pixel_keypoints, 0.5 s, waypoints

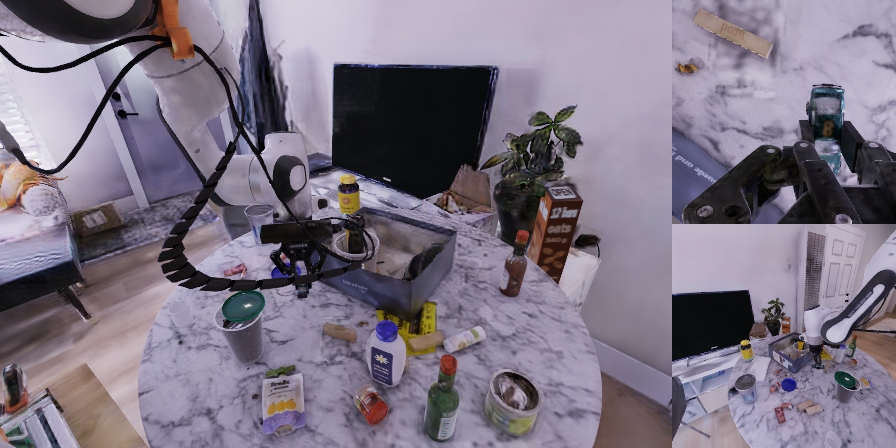R -78 141 780, 9 95 31, -100 9 3, 26. Camera 593, -6 -87 -49

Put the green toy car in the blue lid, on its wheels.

R447492680455552670448552669
